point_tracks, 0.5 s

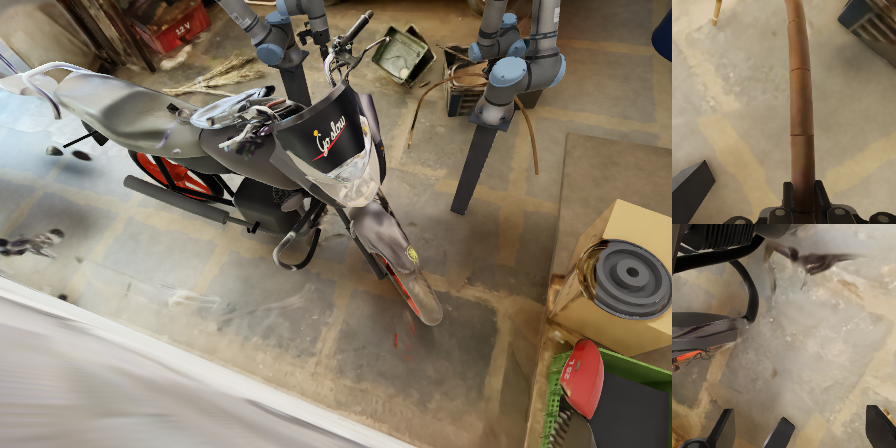R -36 -700 1613, 20 71 68, -9 -68 73, 87. L 773 -742 1804, 13 41 90, 76 -63 17, 16. Camera 2006, -12 -47 -88
0: (322.1, 40.9, 1.532)
1: (329.0, 73.3, 1.574)
2: (327.3, 64.7, 1.652)
10: (495.5, 57.3, 1.696)
11: (491.5, 75.0, 1.807)
12: (486.6, 79.1, 1.801)

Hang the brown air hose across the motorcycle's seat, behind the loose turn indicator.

0: (348.4, 43.0, 1.631)
1: (352.2, 73.2, 1.653)
2: (354.5, 68.0, 1.739)
10: (452.2, 54.4, 1.695)
11: (449.5, 65.8, 1.813)
12: (447.7, 69.3, 1.813)
